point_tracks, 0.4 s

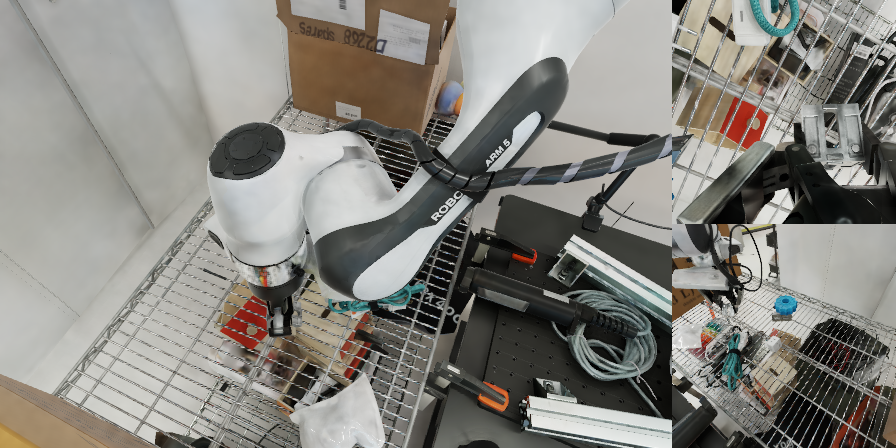R -79 139 639, 0 60 80, 9 80 -59, 40. Camera 682, 0 -60 -80
0: (275.8, 275.4, 0.543)
1: (284.8, 296.4, 0.657)
2: (285.6, 332.5, 0.621)

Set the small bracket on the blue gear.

0: (275.6, 275.2, 0.540)
1: (284.4, 307.7, 0.643)
2: (284.7, 320.1, 0.631)
